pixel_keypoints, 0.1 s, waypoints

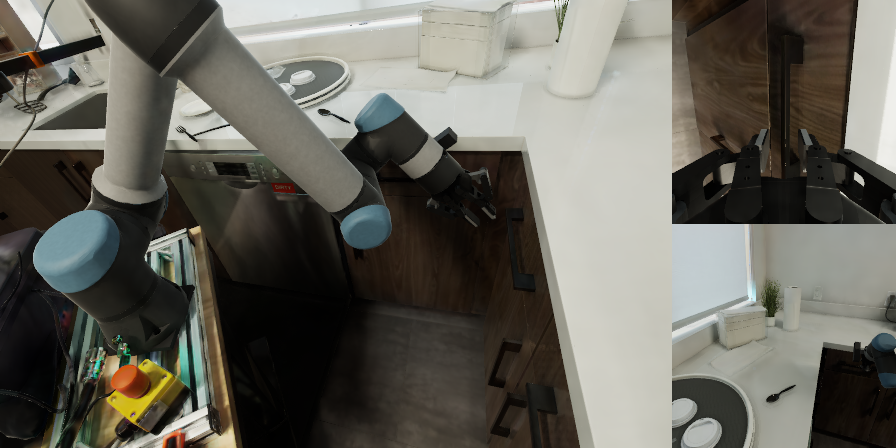R 281 -19 643, 75 59 29, 60 -42 -68, 27. Camera 420, -16 -72 -67

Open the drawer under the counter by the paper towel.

R610453540645511520663496525
